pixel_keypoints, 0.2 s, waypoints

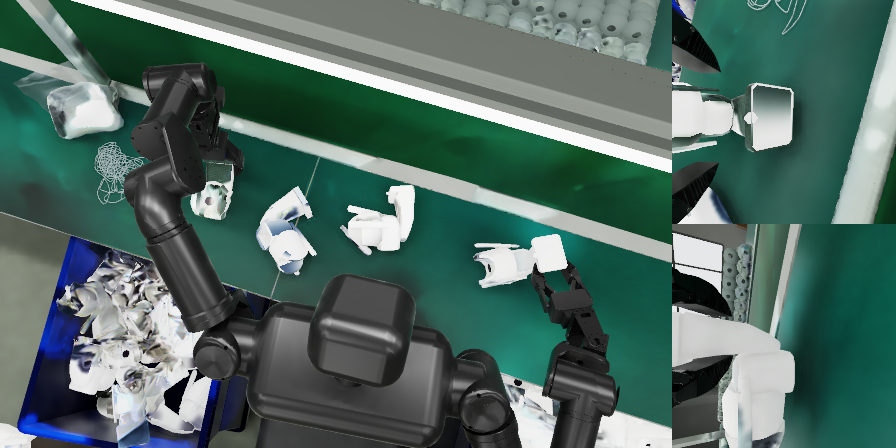R 490 94 1306, -11 -71 69, -99 16 2, 46. L -297 -123 1403, -6 50 87, 100 8 2, 94. Camera 1422, 0 -24 -97

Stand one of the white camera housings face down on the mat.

R729626511713562510705564510 L375382500404429500358423500
